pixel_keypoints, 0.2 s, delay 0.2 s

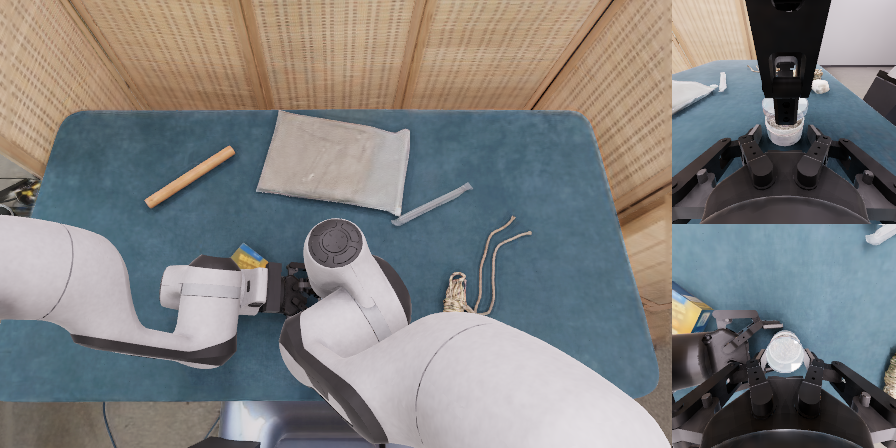R 0 142 794, 0 36 93, 100 -1 0, 56. L -16 160 844, 91 14 39, 0 94 -35, 72. Camera 860, 0 -36 -93

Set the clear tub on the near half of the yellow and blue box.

R500584500491605500508604500 L439605497493624509493597486
